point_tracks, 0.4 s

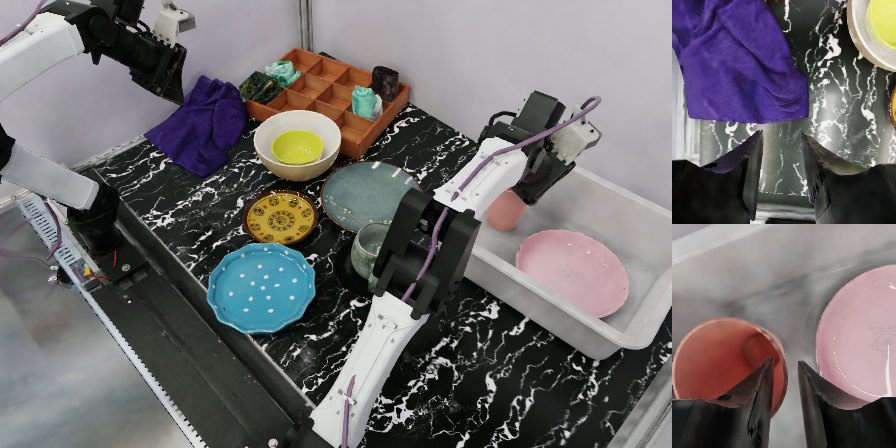R 362 -57 966, 59 14 79, 49 72 -49, 19. L -320 -260 1044, 44 11 89, 76 49 -43, 30. Camera 823, 0 -65 -76
0: (511.9, 179.2, 0.870)
1: (526.1, 185.6, 0.975)
2: (540.5, 200.3, 0.956)
10: (126.9, 70.4, 0.937)
11: (182.7, 97.8, 1.033)
12: (166.9, 88.0, 1.054)

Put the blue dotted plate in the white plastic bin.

0: (514.9, 163.1, 0.828)
1: (532.8, 168.6, 0.930)
2: (548.1, 183.5, 0.911)
10: (126.8, 70.4, 0.936)
11: (182.6, 97.7, 1.033)
12: (166.9, 88.0, 1.054)
